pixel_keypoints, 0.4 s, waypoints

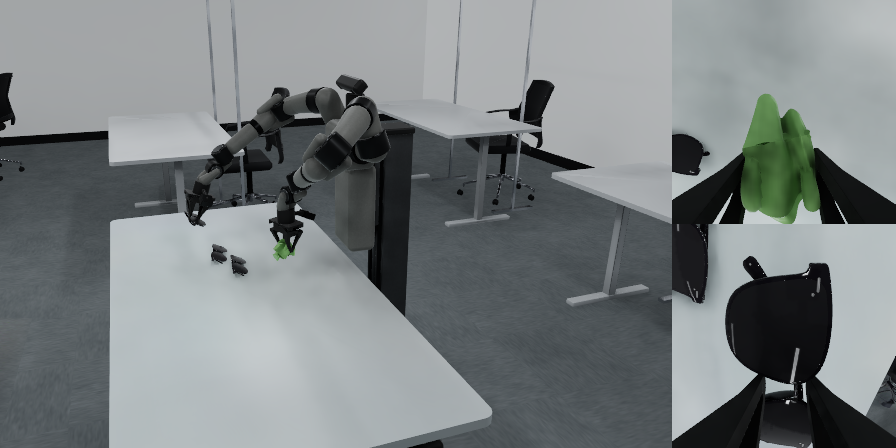R -519 -26 2165, -29 93 21, -85 -15 -50, 29. L -159 75 1911, -1 93 36, 69 26 -68, 43. Base. Camera 840, 0 -94 -34

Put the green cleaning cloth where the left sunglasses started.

R367443500365491499354488501 L440488484446545485436537483 B500500500
